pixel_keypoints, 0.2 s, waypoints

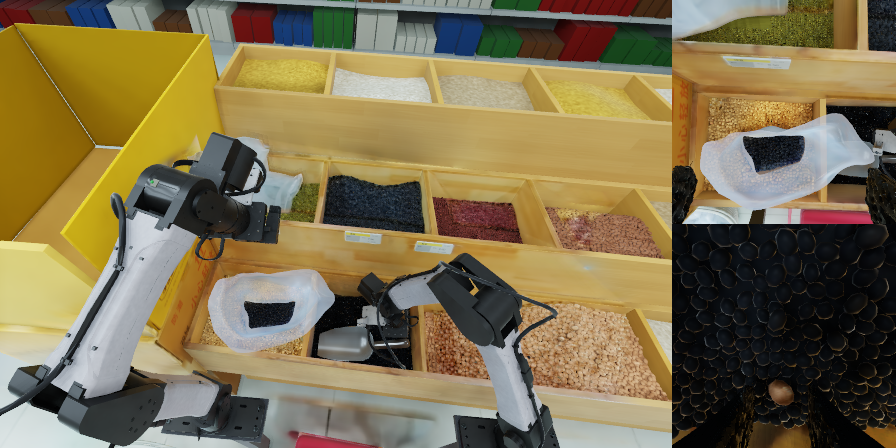R 183 297 941, 26 48 84, 8 -87 48, 31. L -166 7 617, 5 16 99, 100 7 -6, 94. Camera 997, 2 -63 -78

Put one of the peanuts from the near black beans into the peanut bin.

R558635501563665499563634503 L391489500
